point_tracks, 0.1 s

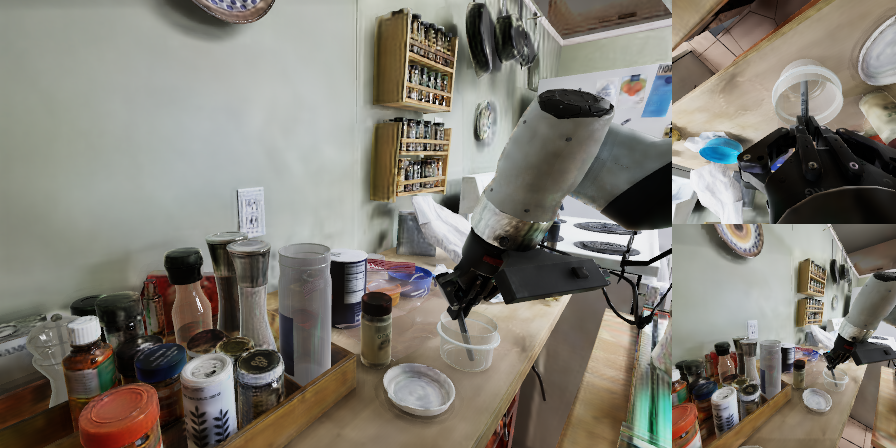R 204 143 550, -13 79 60, -96 6 -28, 13. Camera 330, 0 -98 -21
0: (487.8, 257.8, 0.478)
1: (467.0, 308.7, 0.555)
2: (450.1, 311.3, 0.546)

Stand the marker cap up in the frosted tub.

0: (483.9, 258.7, 0.476)
1: (468.3, 310.4, 0.553)
2: (443.3, 314.3, 0.539)
